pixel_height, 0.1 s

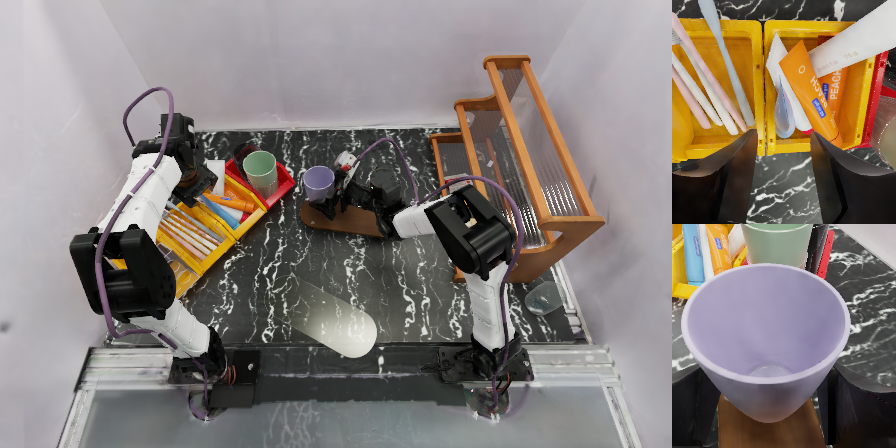R -61 736 537, -91 5 40, 40 0 92, 71. L -352 692 505, -33 86 39, 59 -13 80, 39. Camera 849, -2 86 51, 100 2 0

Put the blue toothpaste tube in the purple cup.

R319192111500500500459 L202192153498502496501
